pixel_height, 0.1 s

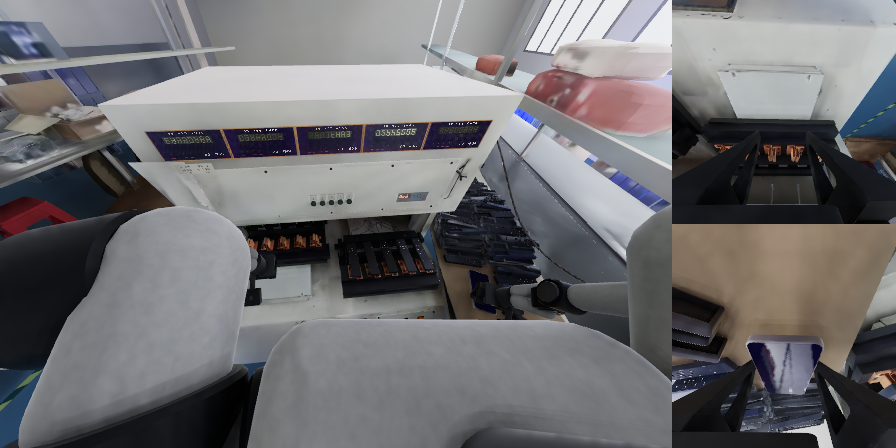R 510 640 267, 5 93 35, -94 -7 32, 72. L -237 568 321, -3 97 25, -99 0 -11, 56. Base. Camera 715, 0 72 70, 100 0 0

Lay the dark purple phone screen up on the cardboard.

R481303055499500501478 L265274147 B500500500
